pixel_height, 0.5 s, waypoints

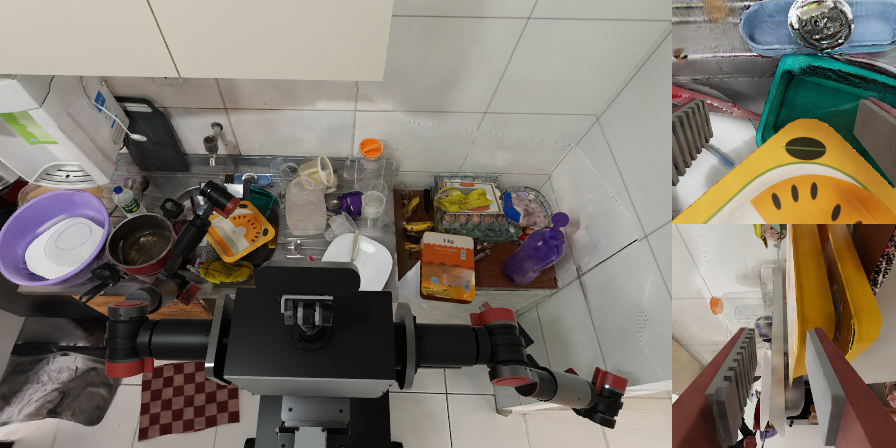R 492 1234 369, -50 1 86, -1 100 -1, 24. L -347 1134 751, -1 85 53, 100 3 -3, 70. Camera 1321, 1 88 48, 100 -1 0

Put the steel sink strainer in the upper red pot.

R485308086500500500499 L248181174515488497500
